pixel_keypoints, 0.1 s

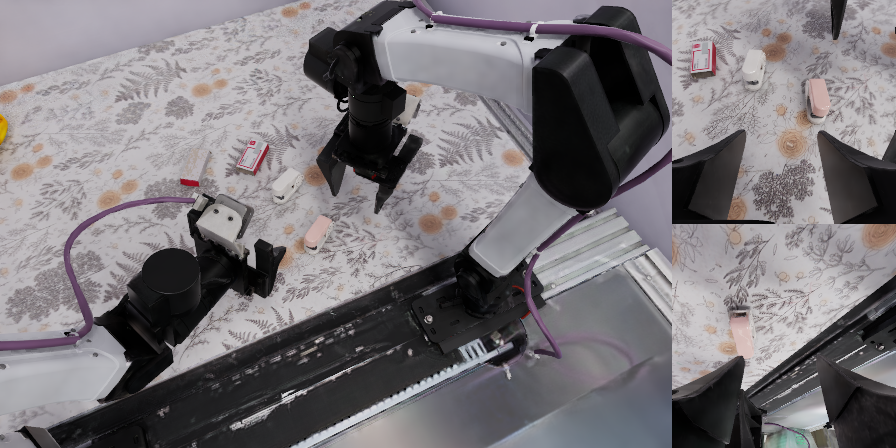R 34 -46 690, 5 51 86, 88 39 -28, 69. L -113 23 674, 47 -62 63, 88 42 -23, 69. Camera 690, 0 -47 -88

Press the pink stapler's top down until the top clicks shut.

R521360483491419488546455493 L371608498451541496398501498
